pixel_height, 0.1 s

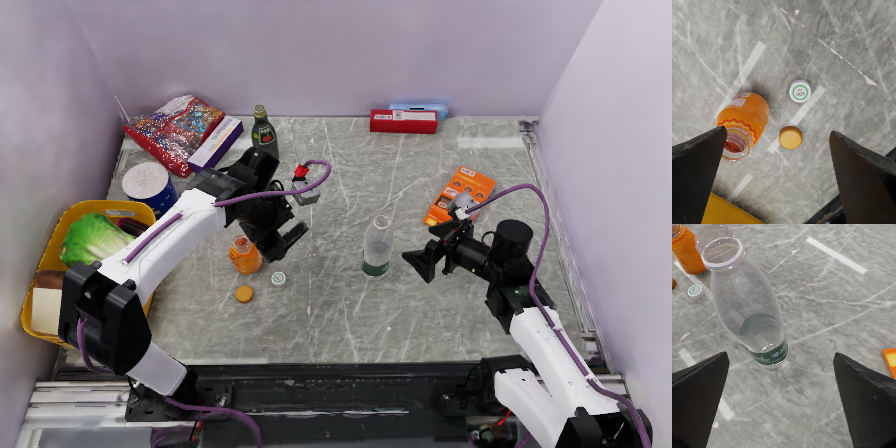R 183 784 452, -72 25 65, 68 8 73, 86. L -119 804 471, 34 89 29, 57 5 -82, 86. Camera 961, 1 85 53, 100 -2 0

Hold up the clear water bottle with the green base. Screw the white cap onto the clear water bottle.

R414243188517490511500 L275250135491520519491
